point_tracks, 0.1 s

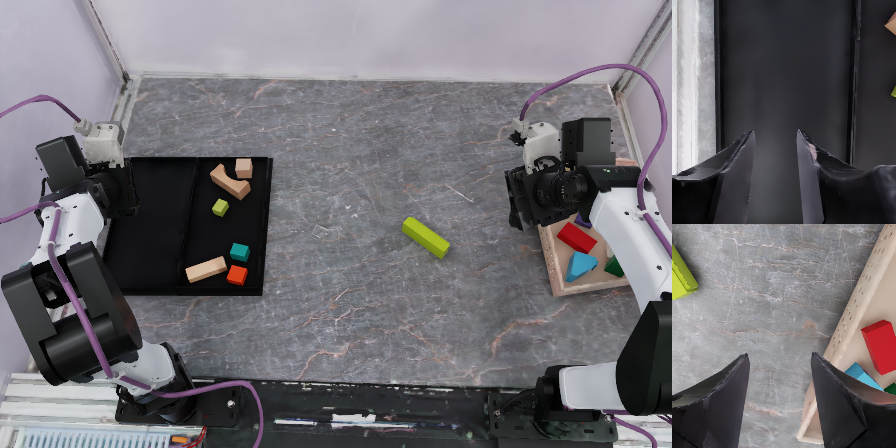R 324 -19 943, -19 -2 98, 93 -32 17, 45. L -379 -46 1005, 1 -26 97, 100 -3 -2, 28. Camera 955, -1 -50 -87
0: (567.3, 213.5, 0.825)
1: (508.4, 219.2, 0.938)
2: (541.5, 207.1, 0.949)
10: (100.0, 214.9, 0.889)
11: (141.2, 198.4, 1.004)
12: (115.0, 199.2, 1.005)

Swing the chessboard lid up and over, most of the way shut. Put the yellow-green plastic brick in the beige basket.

0: (540.1, 207.6, 0.837)
1: (485.3, 220.0, 0.948)
2: (516.9, 205.0, 0.961)
10: (92.4, 210.7, 0.923)
11: (132.2, 183.5, 1.030)
12: (106.7, 183.3, 1.031)
